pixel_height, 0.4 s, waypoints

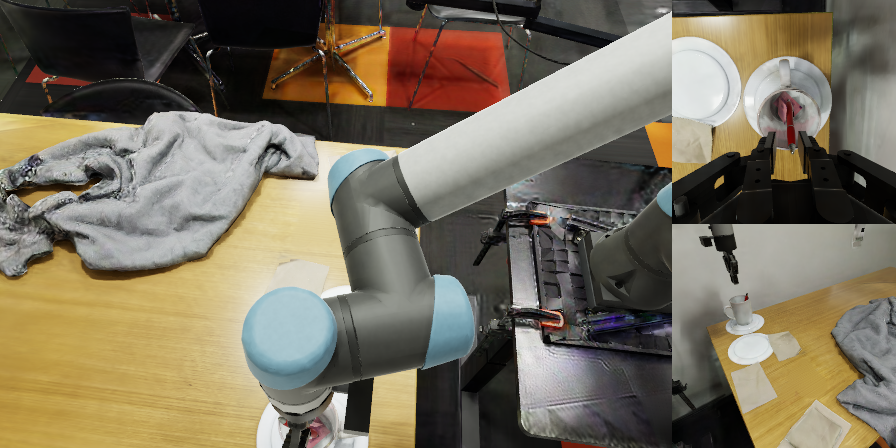R -38 654 125, 0 100 0, -13 0 -99, 21. Camera 878, 0 85 53, 100 0 0

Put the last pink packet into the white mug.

R307405229500500500500
